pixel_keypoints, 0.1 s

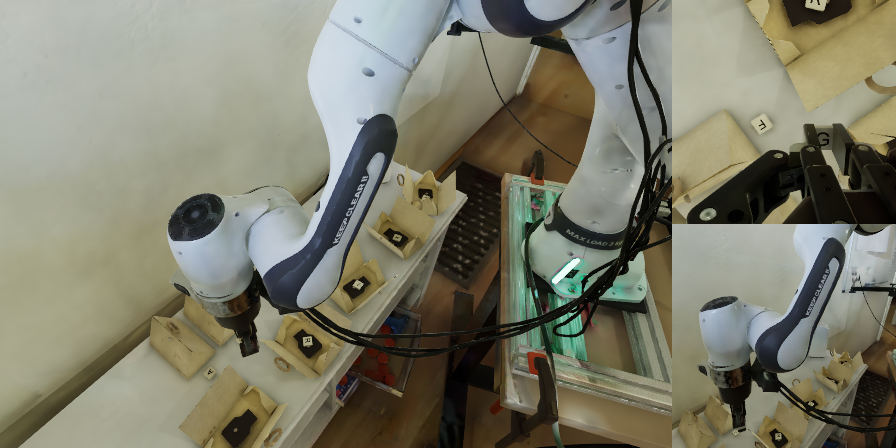R -159 213 698, 0 65 76, 35 71 -61, 17. Camera 764, 0 -66 -75

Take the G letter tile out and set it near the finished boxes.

R410584534420629520421642534
